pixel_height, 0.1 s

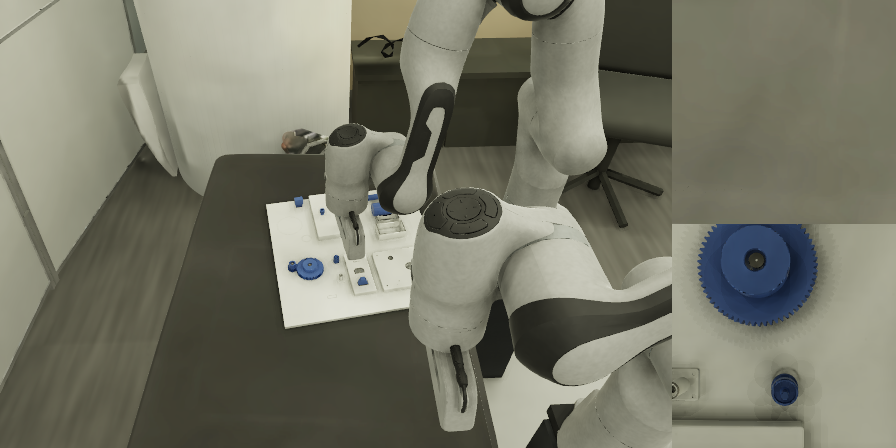R 24 842 798, 0 100 1, -20 -1 98, 22. L 136 615 345, 6 100 -2, -3 3 100, 77. Camera 919, 0 71 71, 100 0 0

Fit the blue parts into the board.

R340246057499500501507
